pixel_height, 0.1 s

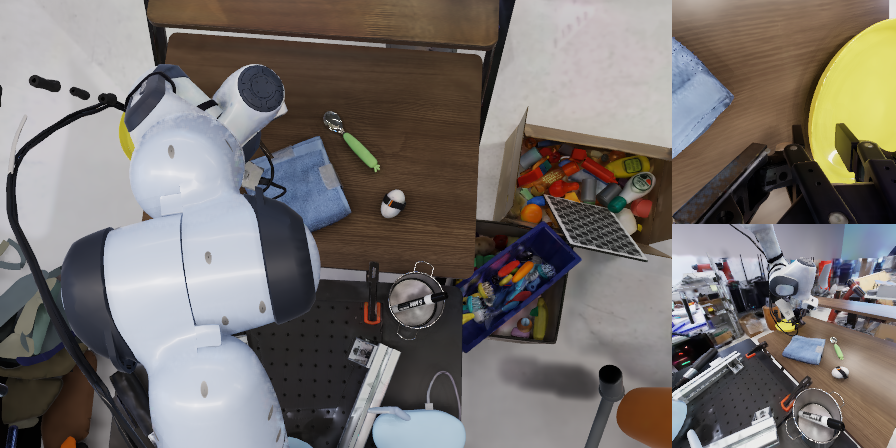R -244 1126 389, -39 91 10, -88 -41 23, 30. Camera 1169, -1 98 20, 100 1 0

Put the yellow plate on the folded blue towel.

R210139026500500500501
